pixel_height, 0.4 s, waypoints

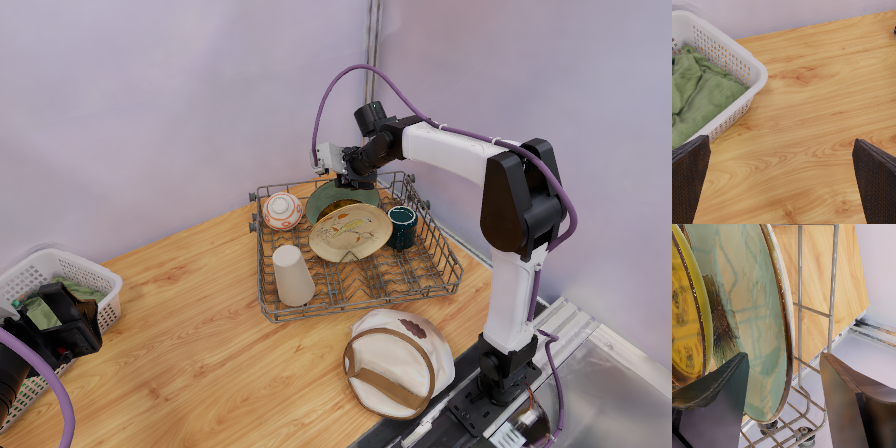R 33 492 692, -53 72 46, -12 -59 80, 42. L -365 379 242, -30 16 94, 95 -1 30, 84. Camera 684, 0 68 73, 100 0 0

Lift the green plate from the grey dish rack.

R346180179500501500501 L051313305
